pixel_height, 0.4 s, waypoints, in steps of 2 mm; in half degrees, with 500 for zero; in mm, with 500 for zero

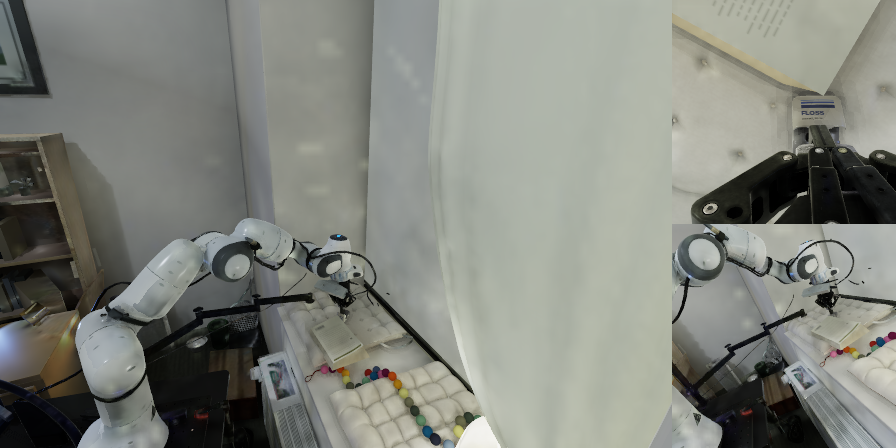R 28 794 1114, 5 100 7, -83 0 56, 0. Camera 896, 0 34 94, 100 0 0

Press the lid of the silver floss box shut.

R343312044501499499501
